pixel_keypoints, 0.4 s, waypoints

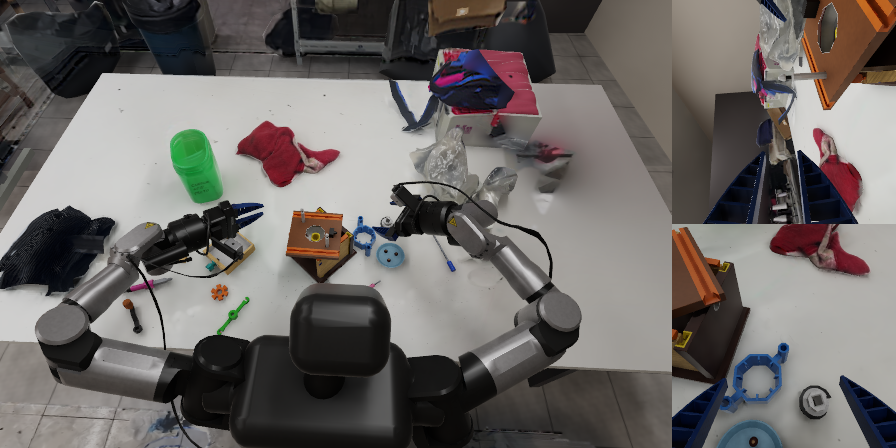R 146 -22 1110, -62 -6 78, 57 -73 39, 96. L -212 -38 1024, 82 -34 47, -16 66 74, 27. Camera 1051, 0 -55 -83

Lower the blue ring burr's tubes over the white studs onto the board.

R553497549522534550543491558 L380501500423489503423468497
